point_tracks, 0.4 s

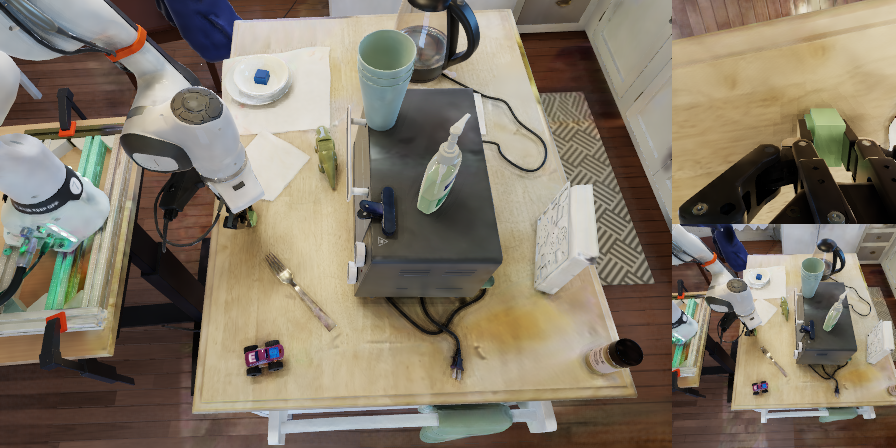R -190 -14 918, 3 45 89, 16 -88 45, 24. Camera 832, -2 -45 -89
0: (233.8, 187.4, 0.811)
1: (244.6, 226.3, 0.909)
2: (249.7, 208.4, 0.928)

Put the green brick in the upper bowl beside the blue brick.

0: (228.5, 130.4, 0.790)
1: (243.2, 171.6, 0.892)
2: (242.2, 163.8, 0.901)
